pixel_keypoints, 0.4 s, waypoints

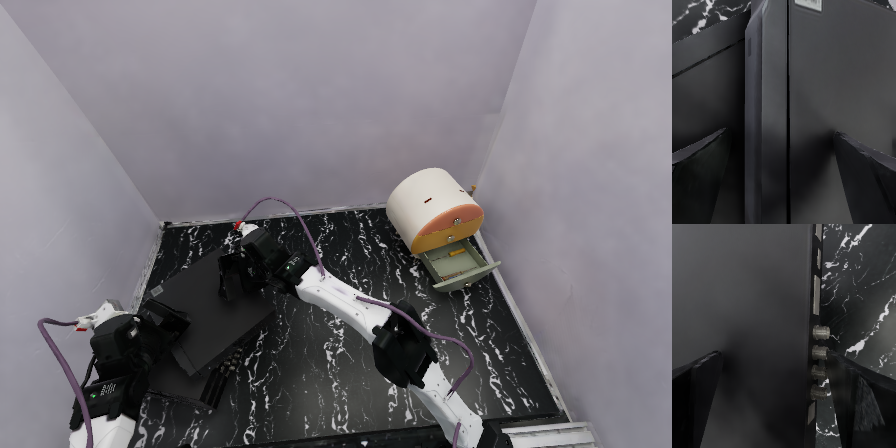R -250 153 801, -75 12 65, 63 -17 76, 83. L -385 242 729, -30 -21 93, 64 -77 3, 85. Camera 873, -3 -65 -76

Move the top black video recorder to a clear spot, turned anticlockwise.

R430587502384598504416580498 L328700505351630504325680502
